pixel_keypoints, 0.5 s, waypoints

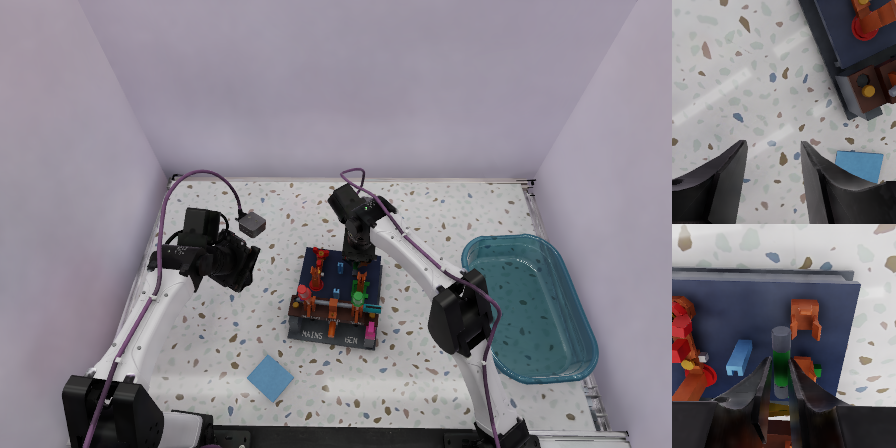R 51 91 1018, 1 26 96, 99 12 -4, 13. L -211 111 917, 32 7 94, 83 45 -32, 44. Camera 996, -1 -56 -83

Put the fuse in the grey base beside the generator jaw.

R528537496522551496530553496 L373578500418585499394561501
